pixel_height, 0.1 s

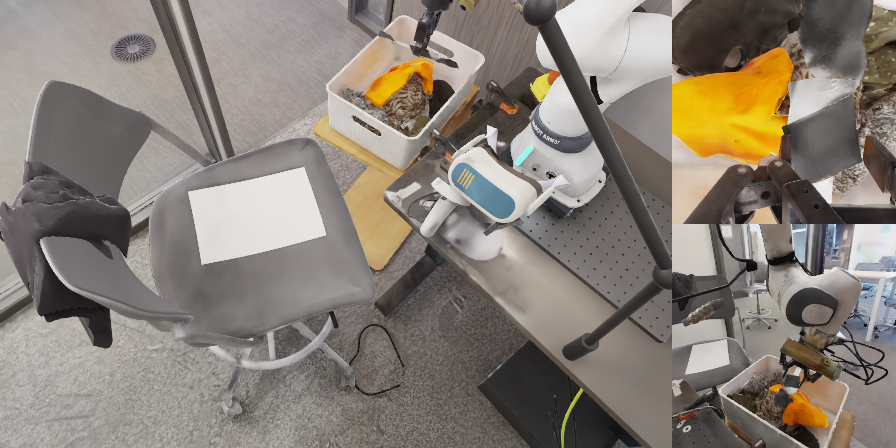R 229 962 1010, -18 93 -31, -42 -36 -83, 56. Camera 1218, 0 89 45, 100 0 0

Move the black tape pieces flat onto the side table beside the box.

R430040258498504501460
